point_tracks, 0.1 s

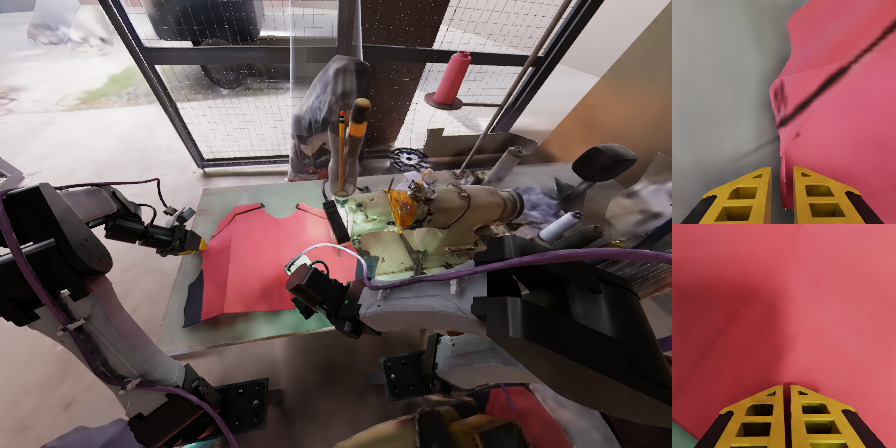R -85 169 553, -49 6 87, 73 -52 44, 0. L -392 67 606, 55 32 77, 83 -31 -47, 8. Camera 561, 5 -60 -80
0: (323.6, 299.2, 0.448)
1: (300.9, 290.4, 0.548)
2: (306.9, 285.4, 0.557)
10: (149.7, 235.3, 0.514)
11: (203.5, 245.7, 0.600)
12: (198.4, 248.2, 0.613)

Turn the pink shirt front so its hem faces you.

0: (324.5, 300.0, 0.450)
1: (302.3, 292.2, 0.550)
2: (308.3, 287.1, 0.559)
10: (149.6, 235.2, 0.514)
11: (205.0, 245.0, 0.595)
12: (196.5, 249.0, 0.617)
